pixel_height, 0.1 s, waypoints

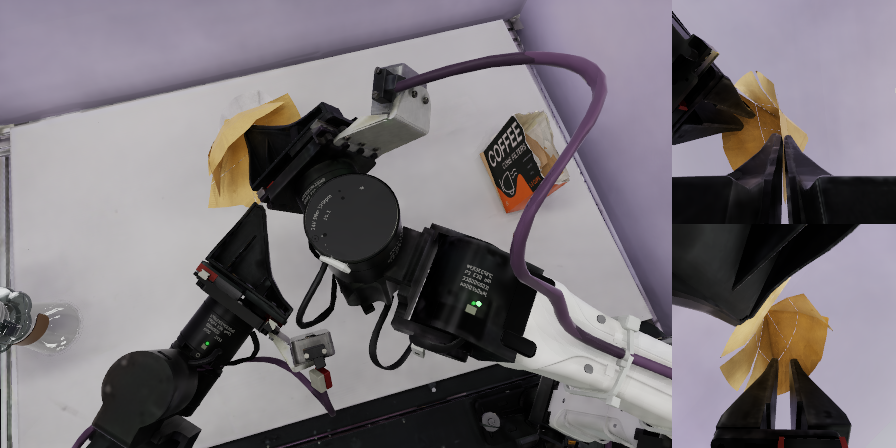R -71 369 217, -42 14 90, -62 -76 -17, 10. L -82 428 152, 58 -7 81, -12 98 17, 0. Camera 781, 0 95 32, 100 0 0

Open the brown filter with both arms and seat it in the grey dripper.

R268131408500501500499 L260218353500500499499
